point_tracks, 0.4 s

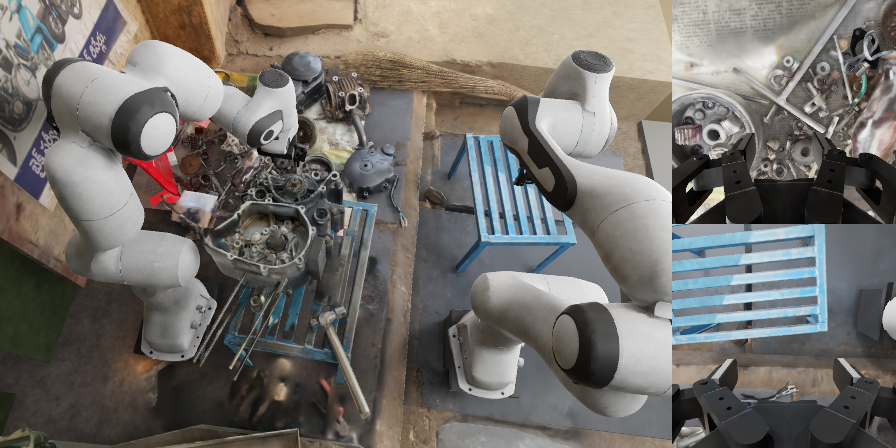R 420 -135 1066, -3 42 91, -10 90 -42, 85. L -143 -179 1319, -2 45 89, -98 -16 6, 51. Camera 1219, 2 -42 -91
0: (539.3, 134.8, 0.957)
1: (515.5, 147.1, 1.088)
2: (518.7, 185.4, 1.044)
10: (282.4, 135.8, 1.212)
11: (273.9, 159.7, 1.321)
12: (298.2, 163.5, 1.317)

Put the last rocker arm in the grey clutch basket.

10: (264.9, 148.8, 1.219)
11: (258.1, 169.4, 1.332)
12: (281.4, 175.6, 1.325)
